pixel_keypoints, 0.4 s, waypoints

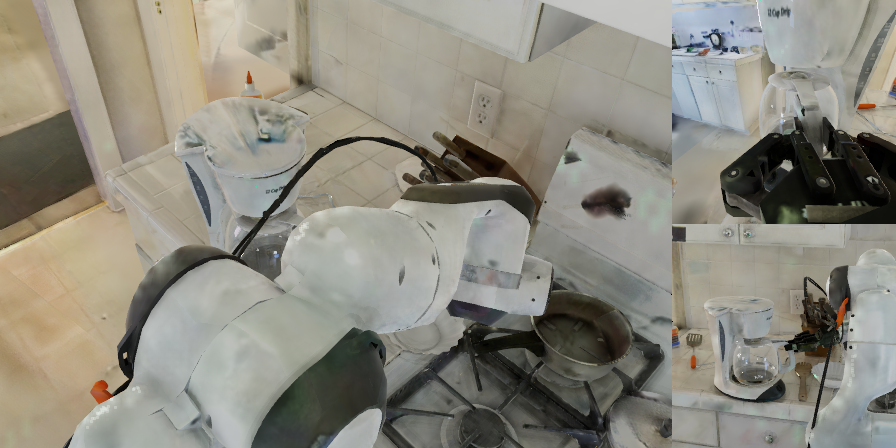R -16 29 933, -88 -17 44, 45 -60 66, 26. Camera 816, 0 -74 -68

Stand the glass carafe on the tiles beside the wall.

R558548497487531506493520488
